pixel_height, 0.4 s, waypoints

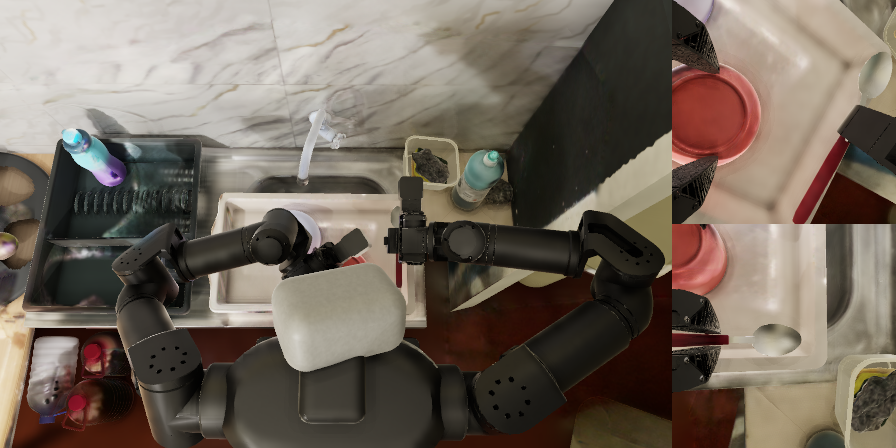R 140 1105 316, 1 97 26, 100 0 -2, 11. L 20 1157 261, 37 90 21, 49 0 -87, 81. Camera 1215, -1 95 31, 100 1 0

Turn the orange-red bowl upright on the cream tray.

R399242110500500500489 L327238168542502476487
